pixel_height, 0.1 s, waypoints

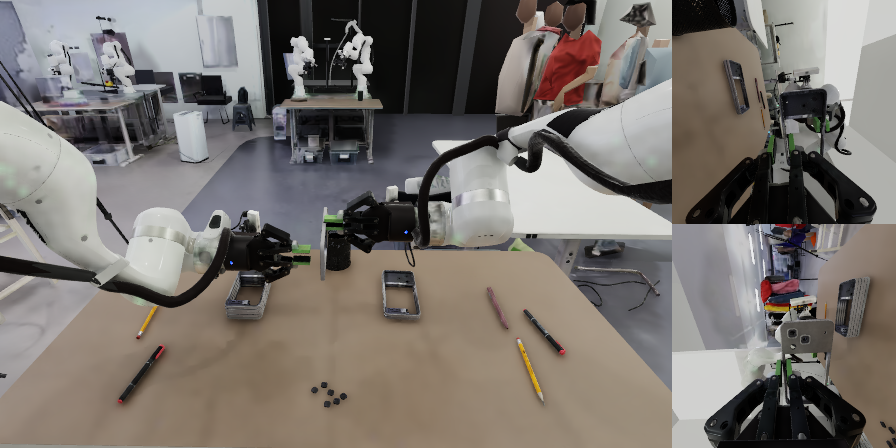R -11 346 674, -100 0 3, 0 100 0, 5. L -65 424 676, 100 2 -2, 2 -100 0, 18. Camera 585, 0 46 89, 100 0 0

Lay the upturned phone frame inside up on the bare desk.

R331223239500500500495 L305255162500500499499
